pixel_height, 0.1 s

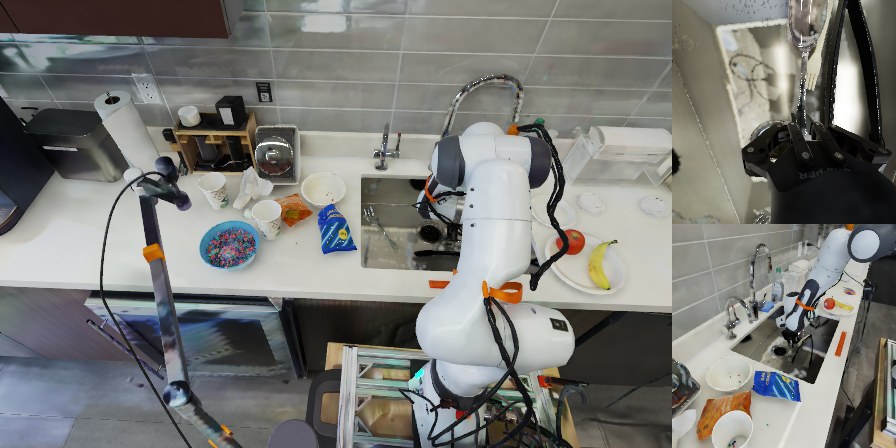R 424 1107 799, 8 100 -3, -17 -1 -99, 22. Camera 1131, 0 78 62, 100 0 0

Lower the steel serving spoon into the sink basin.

R450239014501497500478
